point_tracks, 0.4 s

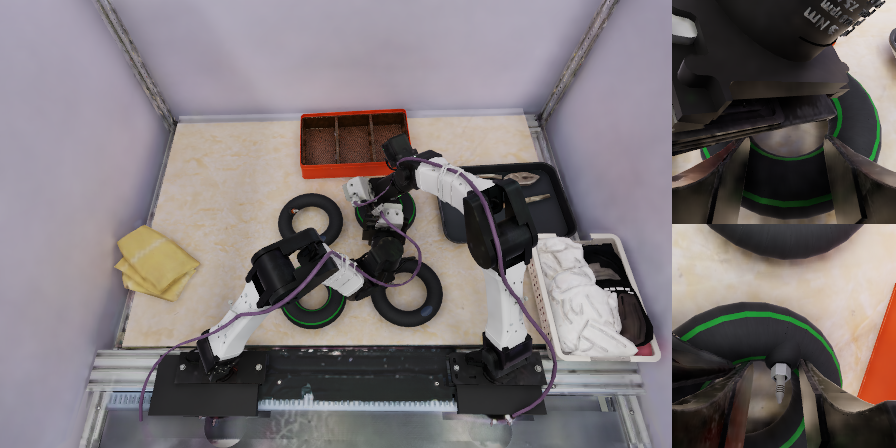R 93 -53 1081, -59 34 73, -30 -94 19, 35. L 124 -18 1053, 11 -82 56, 99 7 -8, 56. Camera 979, -4 -48 -88
0: (403.3, 185.6, 0.993)
1: (374.3, 213.7, 1.076)
2: (367.8, 194.6, 1.086)
10: (382.2, 257.4, 0.986)
11: (399.0, 218.1, 1.050)
12: (369.4, 216.0, 1.057)

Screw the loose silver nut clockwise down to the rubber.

0: (403.8, 185.1, 0.991)
1: (374.3, 213.0, 1.073)
2: (368.1, 194.0, 1.084)
10: (378.4, 263.4, 1.002)
11: (394.9, 226.7, 1.074)
12: (366.4, 223.0, 1.075)
